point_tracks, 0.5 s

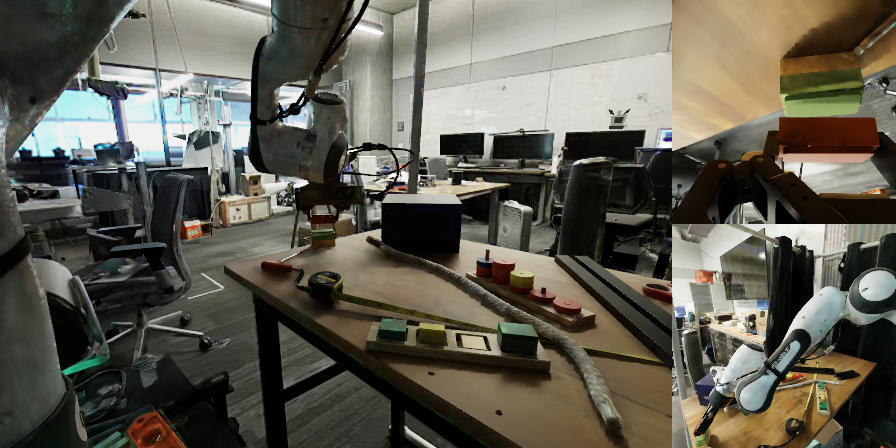R -34 -16 930, -5 67 74, -100 3 -8, 64. Camera 259, -2 -98 -21
0: (323.9, 183.7, 0.841)
1: (338.8, 217.5, 0.934)
2: (307.1, 218.3, 0.927)

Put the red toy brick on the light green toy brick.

0: (328.3, 193.4, 0.838)
1: (330.1, 220.8, 0.942)
2: (314.1, 221.8, 0.932)
